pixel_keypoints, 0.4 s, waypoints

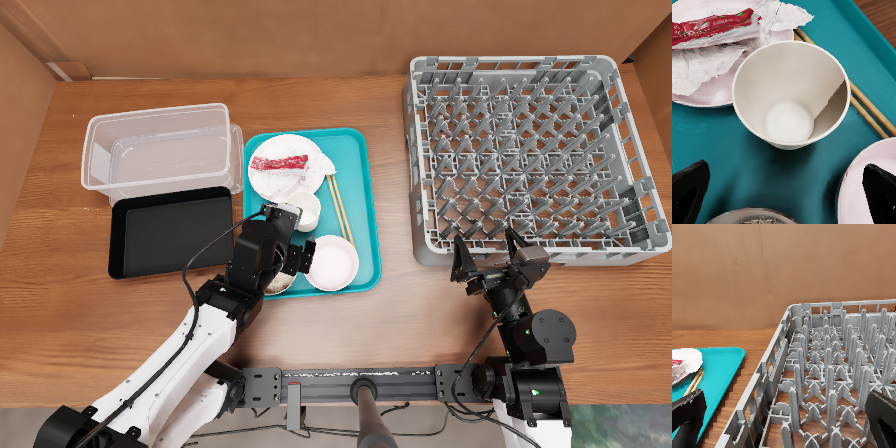R 260 25 628, -18 -91 37, 98 -14 15, 90. L -94 19 736, 26 -42 87, 94 32 -12, 90. Camera 792, -1 -33 -95

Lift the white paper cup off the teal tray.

R672623500 L447521569491495557445470556
